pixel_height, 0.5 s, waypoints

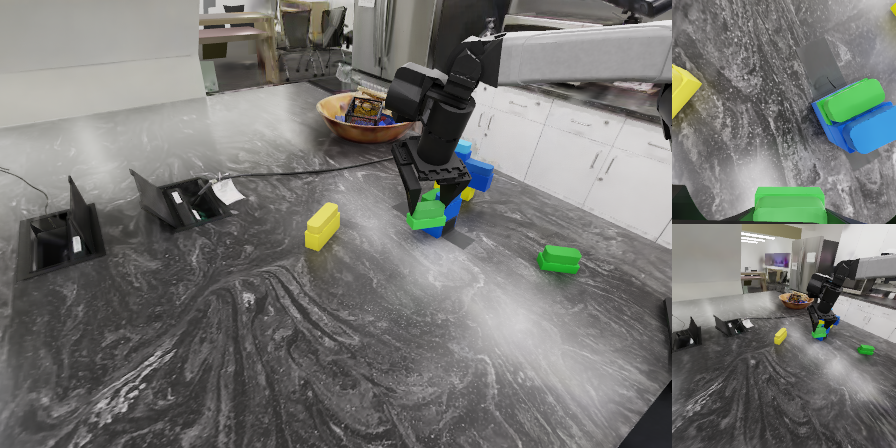R 170 342 531, -6 94 33, 97 -2 23, 55. Camera 460, 1 58 81, 100 -2 0

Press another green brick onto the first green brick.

R438157175506470507489
